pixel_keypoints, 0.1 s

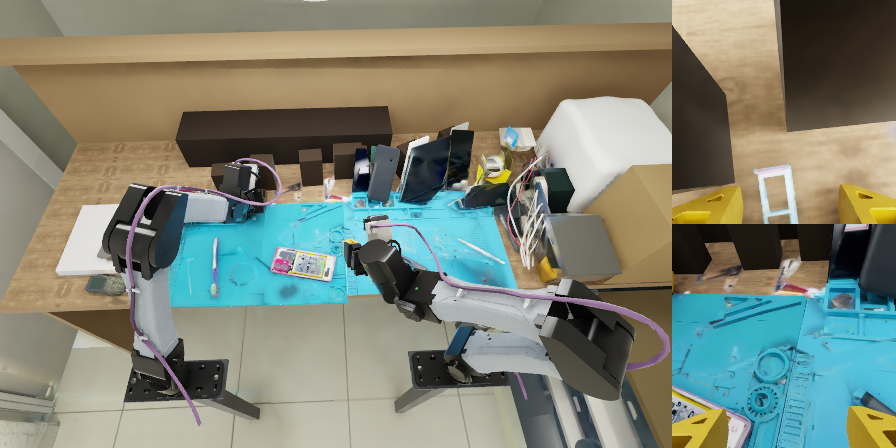R 61 40 825, -28 -47 84, 96 -13 25, 47. L -242 -79 1043, 5 -19 98, 100 4 -4, 37. Camera 850, 0 -54 -84

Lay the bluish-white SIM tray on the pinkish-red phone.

R546570497510527495541521498 L406468500429461500408460500
